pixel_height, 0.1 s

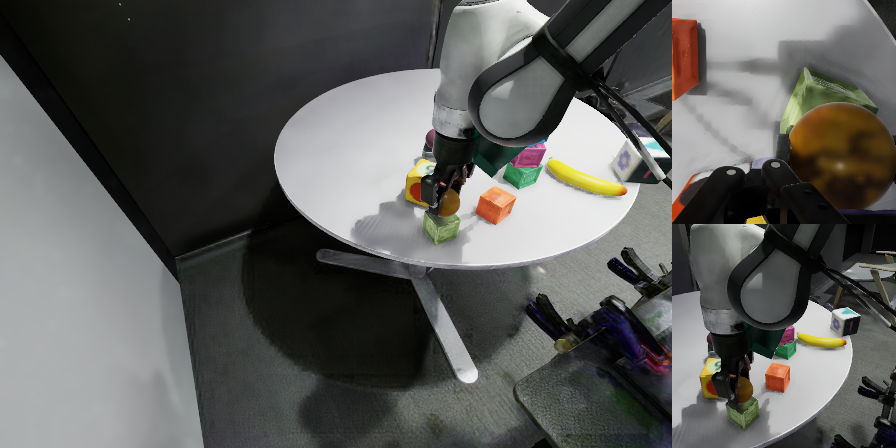R 177 450 480, 0 100 0, -76 1 -64, 61. Camera 540, -6 71 70, 100 9 0

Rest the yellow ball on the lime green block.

R442207076500500500460
